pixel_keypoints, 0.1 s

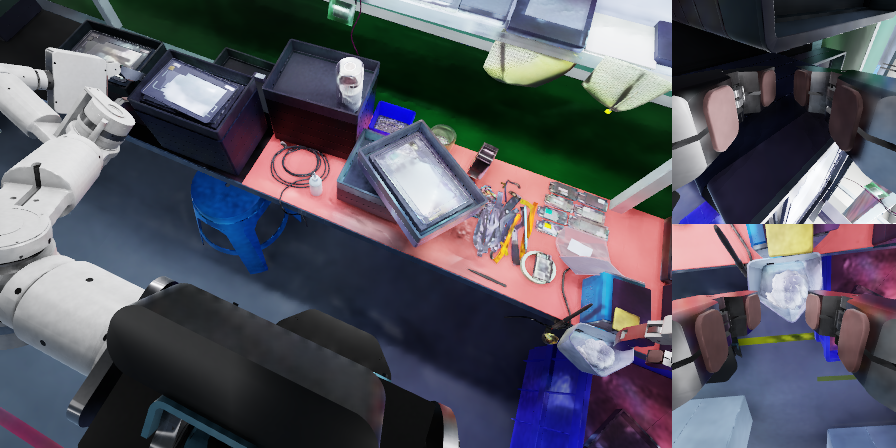R 692 292 803, 0 39 92, 85 49 -21, 58. L -586 -425 1122, 50 -21 84, 30 -87 -40, 31. Camera 1025, 0 -39 -92

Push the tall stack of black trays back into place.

R844684500779673501817703499 L282299498321297500321316496
